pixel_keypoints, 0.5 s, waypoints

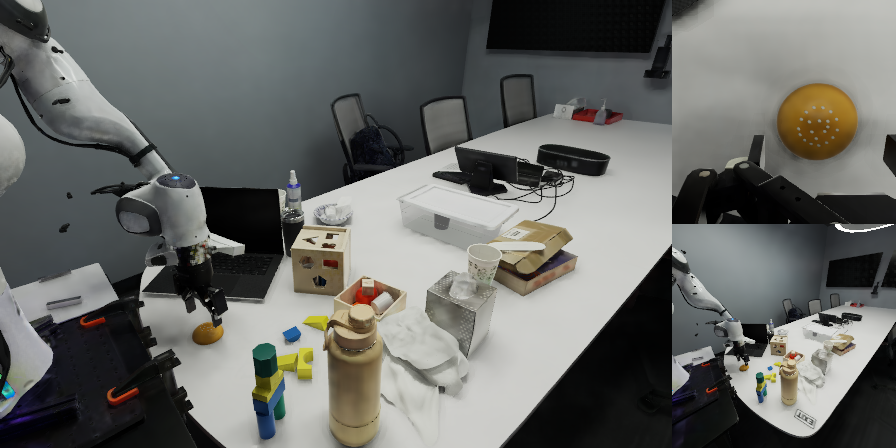R -307 220 918, 1 89 45, 83 24 -50, 87. Camera 648, -1 -90 -44

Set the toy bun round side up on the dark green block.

R364598521359648517387672522
